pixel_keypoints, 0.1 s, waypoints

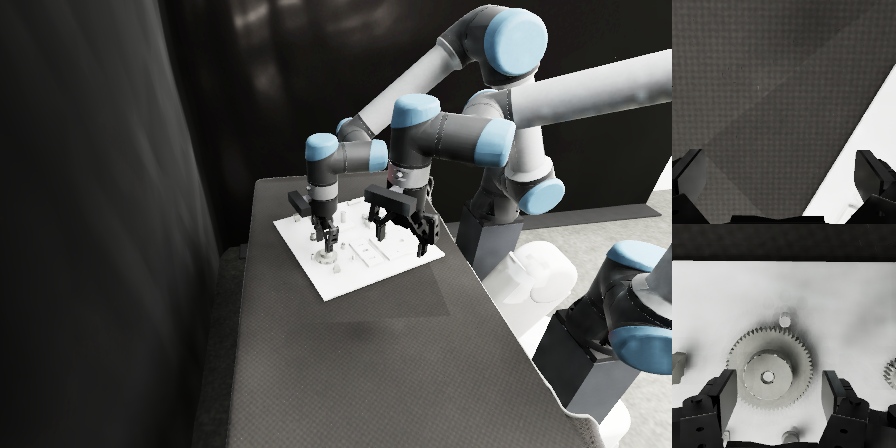R -32 50 1039, 1 82 57, -46 -51 73, 50. L 134 44 785, 1 82 58, -81 -33 49, 85. Camera 696, -1 -82 -57

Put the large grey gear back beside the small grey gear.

R489475494497542492484519498 L569458500541518502588546498
